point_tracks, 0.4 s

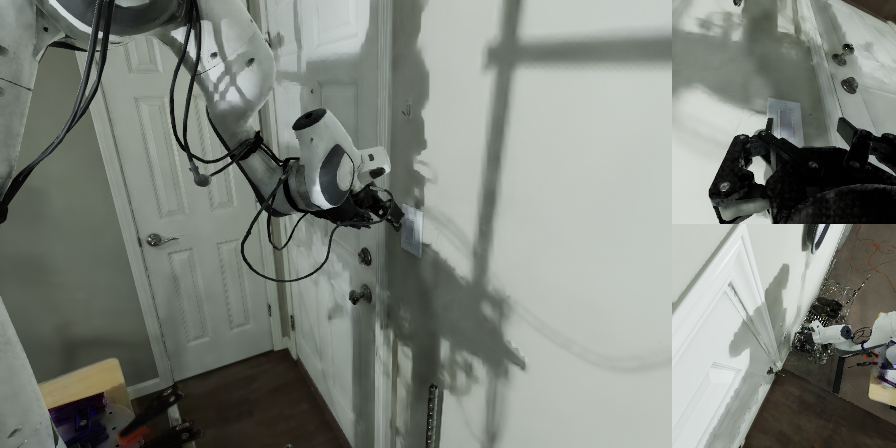R 117 0 880, 49 54 68, -70 -23 68, 88. Camera 526, -4 -94 -35
0: (362.2, 194.4, 0.798)
1: (402.2, 229.2, 0.844)
2: (367.3, 219.1, 0.917)

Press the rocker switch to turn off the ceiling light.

0: (363.2, 195.0, 0.800)
1: (403.2, 229.6, 0.845)
2: (368.2, 219.4, 0.918)
